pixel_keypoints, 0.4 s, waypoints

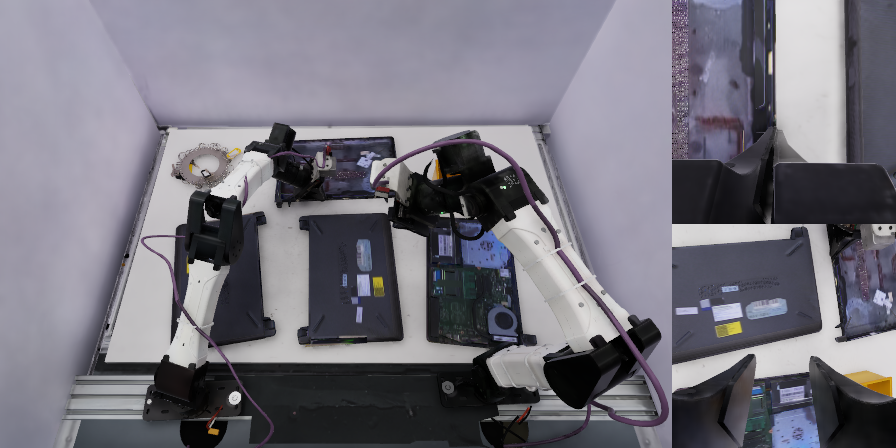R 116 -22 793, -65 9 75, 16 -95 26, 46. L -35 -75 1142, 79 30 53, 2 86 -52, 3. Camera 950, -3 -53 -85

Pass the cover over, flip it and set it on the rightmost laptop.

R617470500560509499564456501 L448429463488458465487451462
